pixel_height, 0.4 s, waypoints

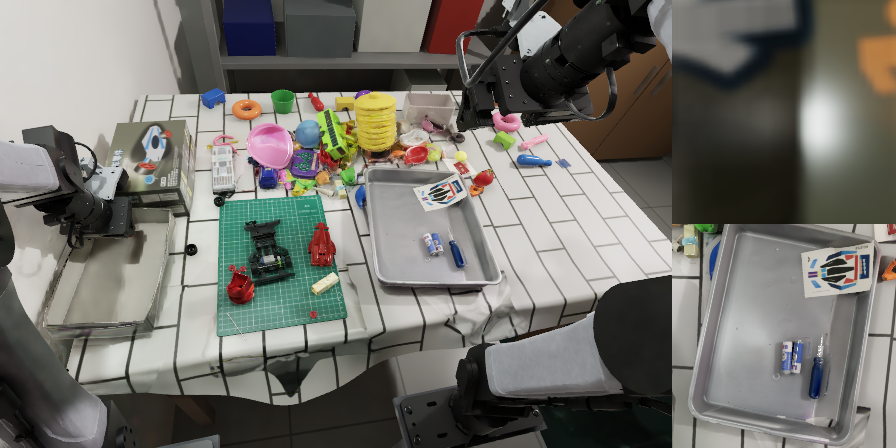R 229 256 401, -8 88 48, 98 -1 19, 94. L -373 558 424, -3 92 40, 100 0 9, 38. Camera 578, 6 77 64, 100 -7 0

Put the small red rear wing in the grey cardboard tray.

L120229019500500500511
